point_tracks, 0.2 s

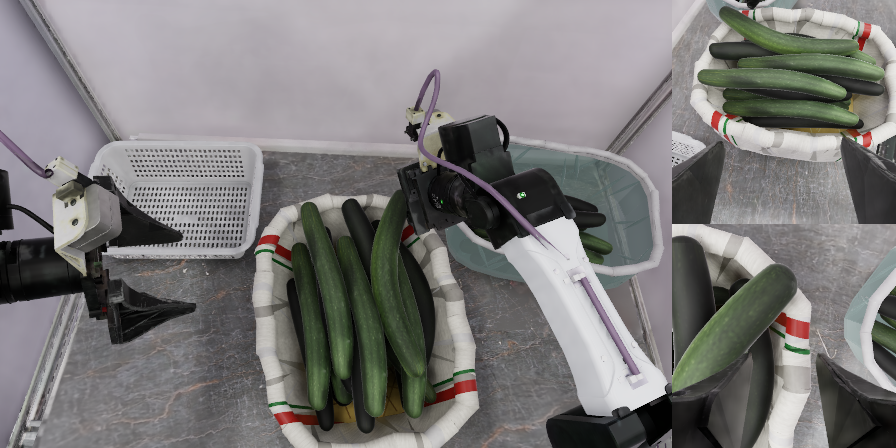R 140 -23 734, -26 -13 96, 91 -35 20, 48. L -175 49 515, 90 -10 42, 32 82 -48, 87. Camera 888, 1 -49 -87
0: (464.4, 218.7, 0.619)
1: (405.4, 217.1, 0.727)
2: (443.2, 202.3, 0.741)
10: (52.7, 285.0, 0.464)
11: (186.0, 311.6, 0.489)
12: (171.1, 228.4, 0.540)

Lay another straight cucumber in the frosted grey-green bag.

0: (449.1, 230.5, 0.595)
1: (385.6, 226.5, 0.698)
2: (425.3, 215.0, 0.718)
10: (52.8, 285.1, 0.464)
11: (186.1, 311.8, 0.489)
12: (171.3, 228.6, 0.540)
